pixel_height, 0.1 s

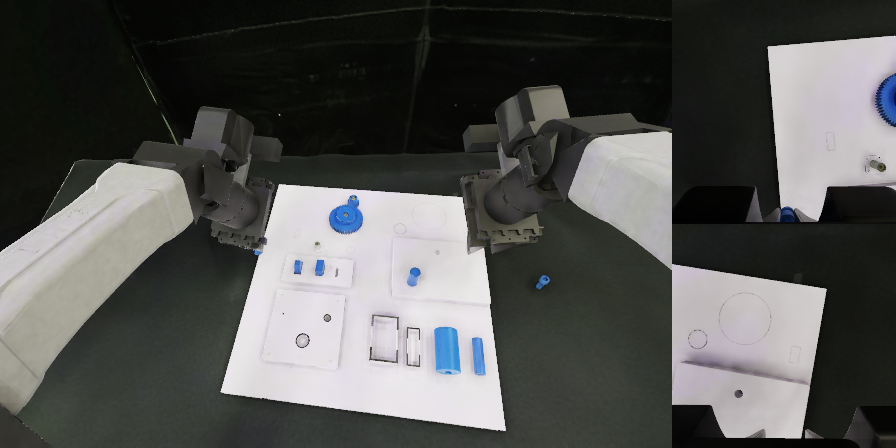R 206 464 266, -3 94 35, 100 1 4, 34. L -150 484 290, 9 91 41, 98 0 -21, 11. Camera 533, -3 82 56, 100 4 0

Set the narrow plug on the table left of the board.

R458237077510493502514 L234235073508493499489
